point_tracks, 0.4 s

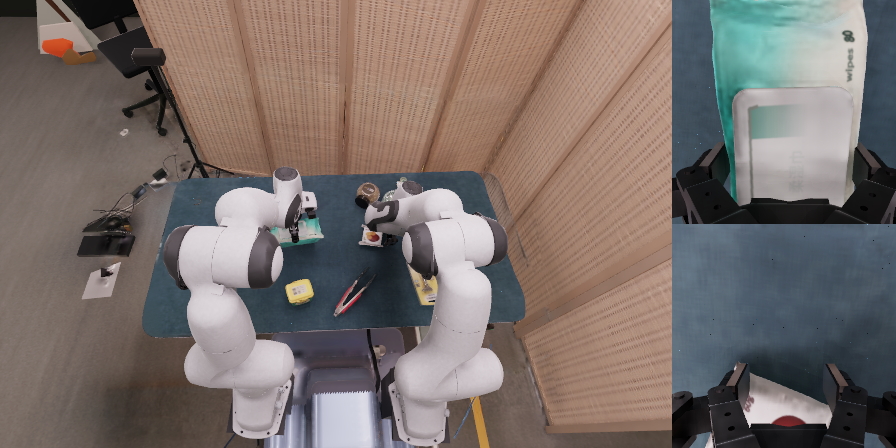R 200 49 1401, -14 51 85, 11 86 -50, 52. L -158 25 1299, -4 53 85, 22 83 -51, 79. Camera 1242, 2 -53 -85
0: (394.3, 220.8, 1.299)
1: (384.3, 228.5, 1.418)
2: (387.5, 244.2, 1.383)
10: (291.2, 212.9, 1.198)
11: (295.6, 242.2, 1.274)
12: (291.5, 219.8, 1.325)

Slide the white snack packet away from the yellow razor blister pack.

0: (391.2, 222.0, 1.305)
1: (382.1, 230.2, 1.424)
2: (385.2, 245.8, 1.387)
10: (284.6, 213.0, 1.178)
11: (289.2, 238.0, 1.265)
12: (287.0, 224.3, 1.296)
